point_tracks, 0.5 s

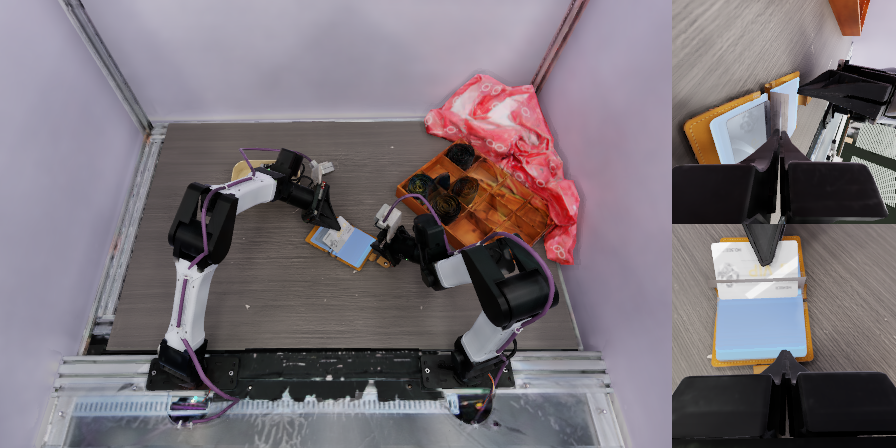R 98 54 1051, -74 -23 63, 56 -73 39, 0. L 1 2 1060, 87 34 35, 42 -18 -89, 0. Camera 966, -2 -49 -87
0: (414.4, 258.1, 0.975)
1: (372.1, 248.1, 1.047)
2: (376.1, 242.2, 1.055)
10: (294.3, 208.6, 1.019)
11: (338.1, 224.2, 1.051)
12: (334.8, 225.6, 1.069)

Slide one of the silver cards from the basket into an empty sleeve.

10: (294.3, 208.1, 1.020)
11: (337.9, 223.8, 1.053)
12: (334.6, 225.2, 1.071)
